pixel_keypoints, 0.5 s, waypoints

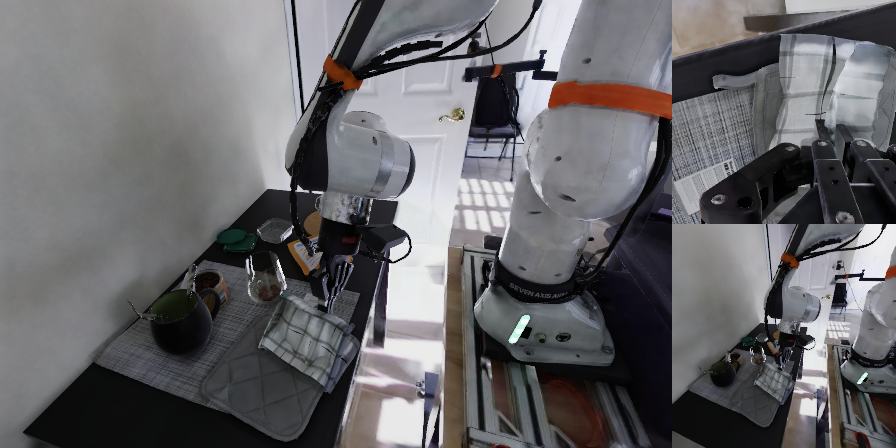R -20 157 596, -19 97 15, -45 5 -89, 10. Camera 552, -4 -84 -54

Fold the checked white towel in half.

R507541548496631524491634538
